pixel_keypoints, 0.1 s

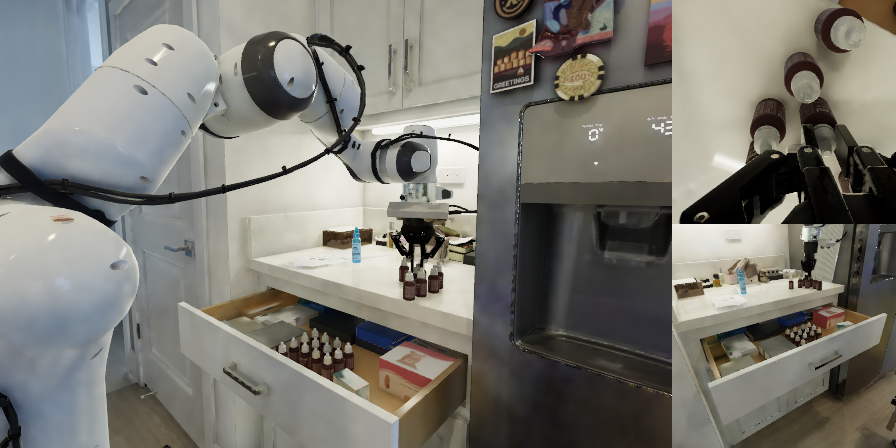R 207 111 898, 3 98 19, -94 -4 34, 19. Camera 278, 0 -99 -12

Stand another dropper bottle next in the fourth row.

R579482496583552499575551492
